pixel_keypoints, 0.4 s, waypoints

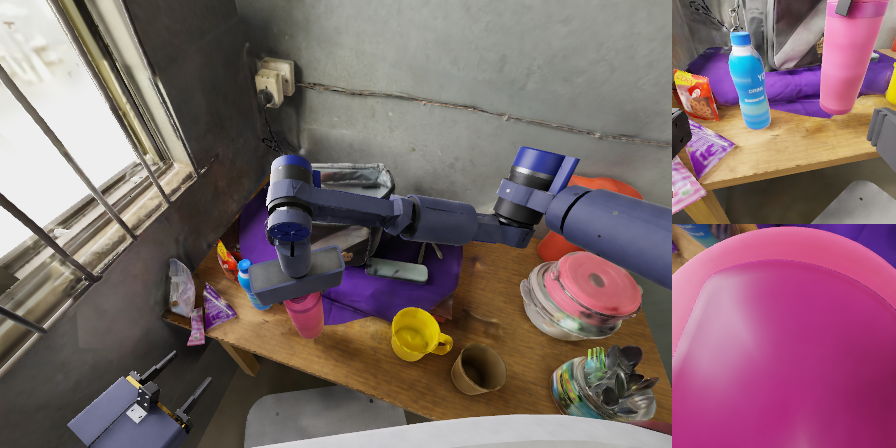R -70 141 589, -6 49 87, 96 -22 19, 79. L -270 269 529, 48 -50 72, 87 38 -32, 82. Base. Head -8 50. Camera 769, 1 -65 -76

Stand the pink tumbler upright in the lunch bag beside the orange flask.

R453496264435558310481540310 L289816513373738511335694510 B500500500
